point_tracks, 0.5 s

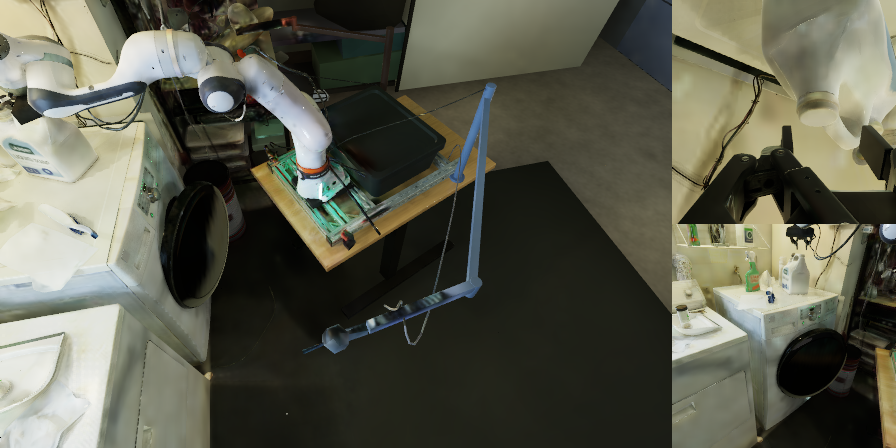R -892 -358 1104, -44 8 90, -73 55 -41, 54. Camera 965, 0 -60 -80
0: (23.4, 87.3, 0.996)
1: (49.2, 98.6, 1.119)
2: (22.9, 109.0, 1.089)

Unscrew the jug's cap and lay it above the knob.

0: (22.8, 87.7, 0.995)
1: (48.3, 99.5, 1.118)
2: (21.8, 109.7, 1.087)
